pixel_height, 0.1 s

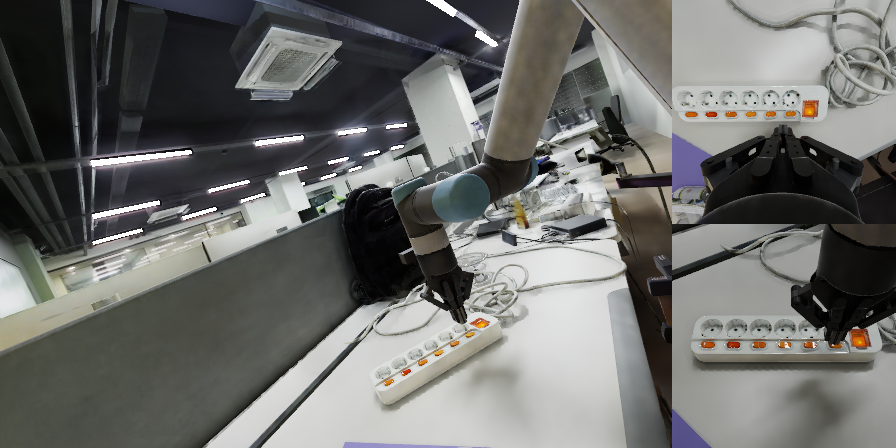R 158 308 560, 0 100 0, 98 0 21, 1. Camera 407, -2 5 100, 92 38 0

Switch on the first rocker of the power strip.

R460317090500500500499
